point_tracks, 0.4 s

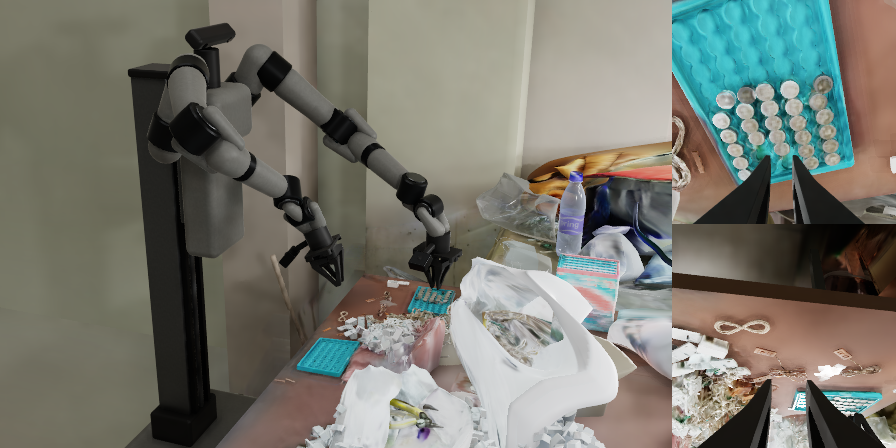R 5 129 1816, 41 89 21, 25 -33 91, 21. L 240 145 1885, 0 94 35, -83 -19 52, 13. Camera 819, 0 -94 -34
0: (316.7, 233.7, 1.790)
1: (335.8, 283.1, 1.797)
2: (340.1, 276.1, 1.834)
10: (438.2, 237.6, 1.843)
11: (429.6, 282.5, 1.894)
12: (442.1, 285.7, 1.876)

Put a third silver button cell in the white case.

0: (316.7, 233.8, 1.790)
1: (335.7, 283.3, 1.796)
2: (340.2, 276.1, 1.835)
10: (438.2, 240.6, 1.847)
11: (429.6, 285.4, 1.897)
12: (441.9, 288.7, 1.880)
